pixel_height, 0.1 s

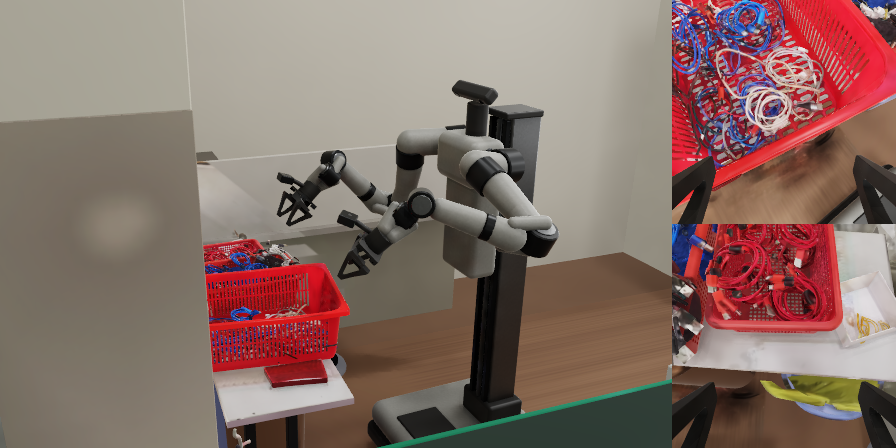R -156 730 2057, -66 70 -27, -38 -1 93, 89. L 26 692 1589, -69 71 16, 23 0 97, 89. Base. Camera 886, 0 34 94, 100 0 0

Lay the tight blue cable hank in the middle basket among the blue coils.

R285218156500500500500 L347267194 B510497500
